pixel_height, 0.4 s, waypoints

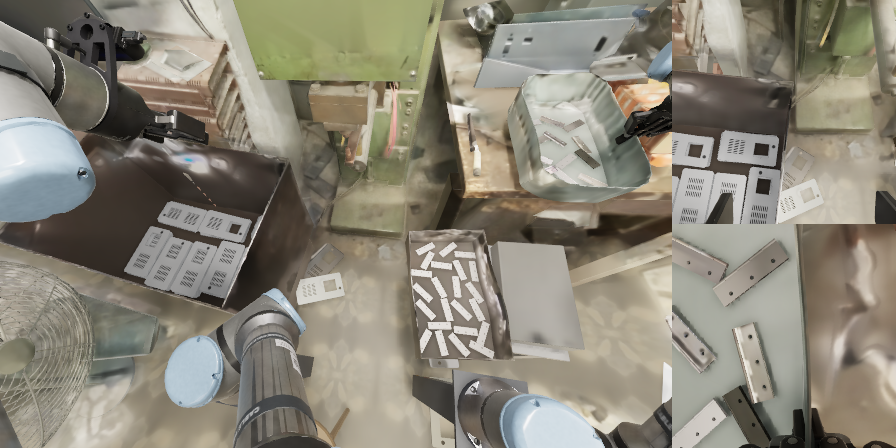R 745 619 551, -20 97 14, 97 22 -10, 6. L -308 330 361, 8 87 48, 99 0 -15, 88. Camera 760, -8 88 46, 100 9 0

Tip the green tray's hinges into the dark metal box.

R640184149500536497494
